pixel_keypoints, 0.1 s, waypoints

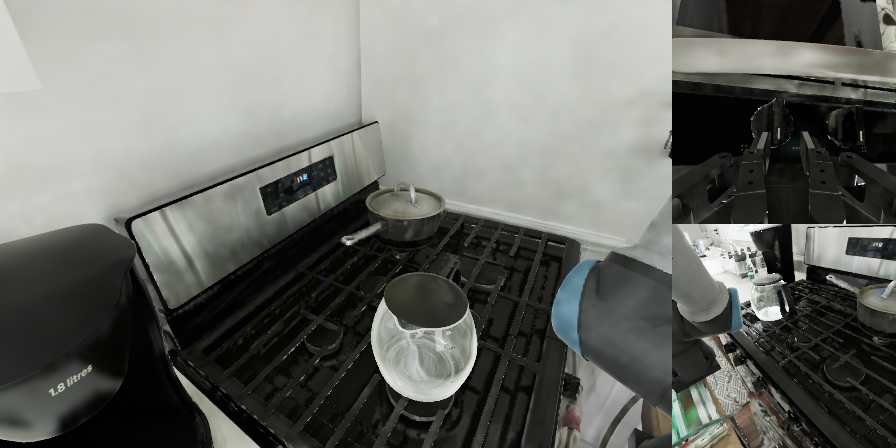R 586 165 724, -78 33 53, -36 46 -81, 28. Camera 485, -6 -88 -47

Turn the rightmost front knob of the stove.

R834624516759610511763631514
